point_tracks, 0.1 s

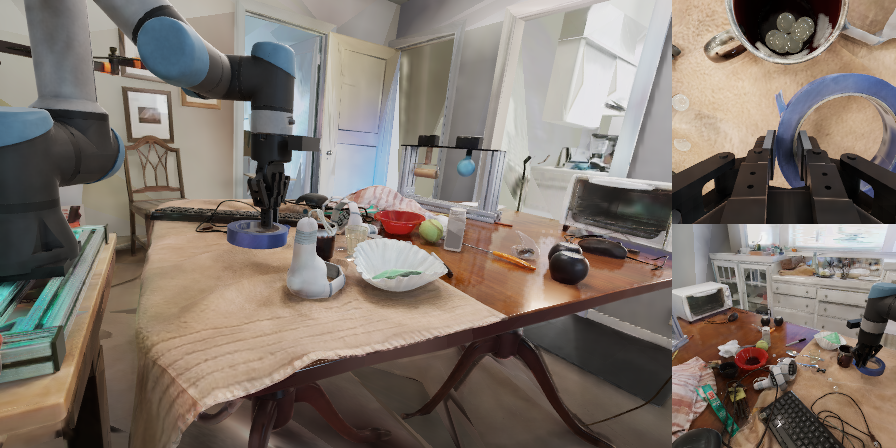R -128 -12 650, -7 97 22, -28 19 -94, 16. Camera 237, 8 -97 -23
0: (271.6, 154.2, 0.623)
1: (273.9, 216.0, 0.667)
2: (265.3, 219.2, 0.633)

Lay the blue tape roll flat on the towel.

0: (271.0, 164.1, 0.627)
1: (271.2, 225.7, 0.663)
2: (266.4, 227.7, 0.644)
